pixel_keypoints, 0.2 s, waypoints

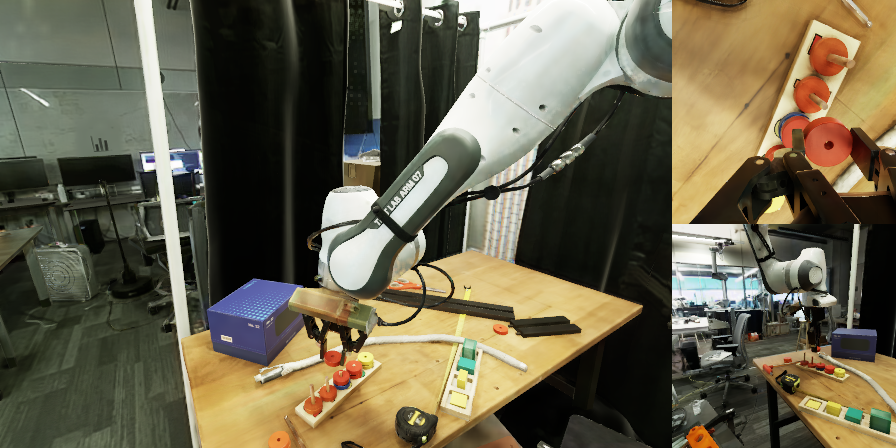R -5 264 660, -9 95 31, -94 -18 29, 36. Camera 527, -5 -96 -27

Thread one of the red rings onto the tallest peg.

R486637435483718454474711440
